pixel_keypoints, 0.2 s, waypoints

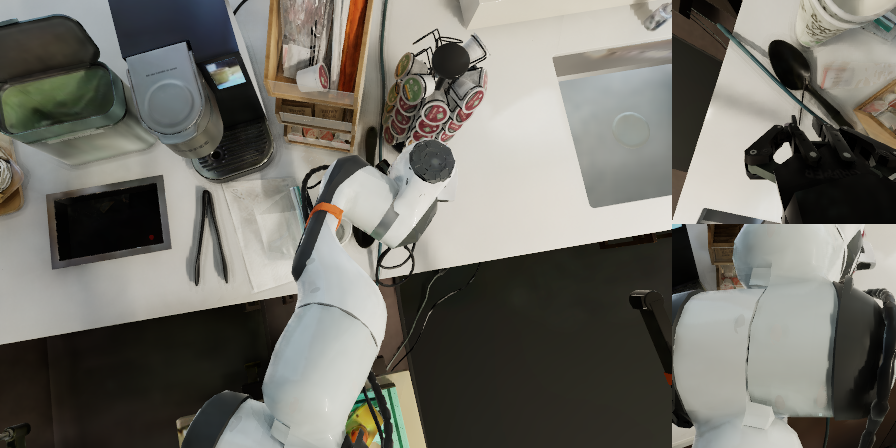R 129 -68 969, -4 8 100, -61 -79 4, 34. Camera 1028, 0 -14 -99

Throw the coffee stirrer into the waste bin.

R570433532569460528552430528
